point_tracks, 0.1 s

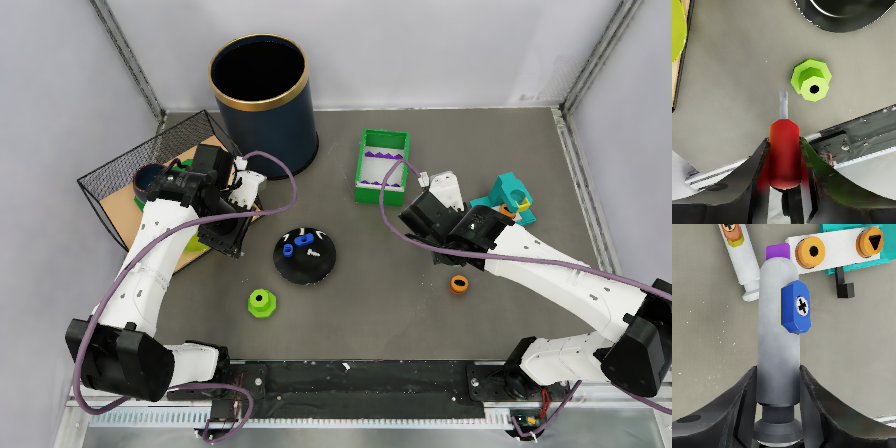R 232 39 878, 22 -18 96, 94 -24 -26, 32. L -203 48 868, 16 27 95, 90 35 -25, 22. Camera 965, -3 -48 -87
0: (455.3, 258.7, 0.763)
1: (439.8, 246.4, 0.885)
2: (466.1, 240.5, 0.872)
10: (205.6, 233.2, 0.754)
11: (241.5, 252.4, 0.863)
12: (223.6, 244.5, 0.874)

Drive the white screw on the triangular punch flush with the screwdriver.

0: (457.9, 256.1, 0.757)
1: (445.9, 243.1, 0.876)
2: (456.2, 241.5, 0.872)
10: (204.8, 233.8, 0.755)
11: (235.0, 249.8, 0.868)
12: (226.4, 246.0, 0.873)
